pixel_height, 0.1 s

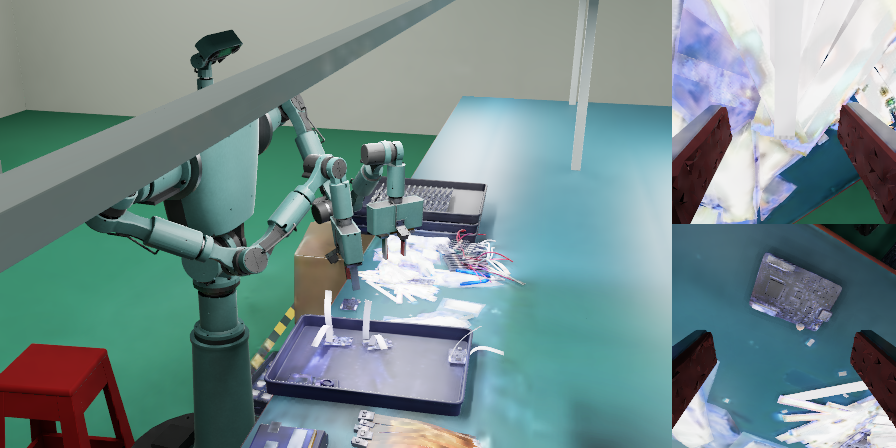R 40 780 1747, 14 99 -3, -19 5 98, 63. L 155 796 1958, 0 100 0, -88 1 -47, 47. Camera 852, 0 34 94, 100 0 0

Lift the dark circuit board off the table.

R353280069504522501499 L394253056500500500499
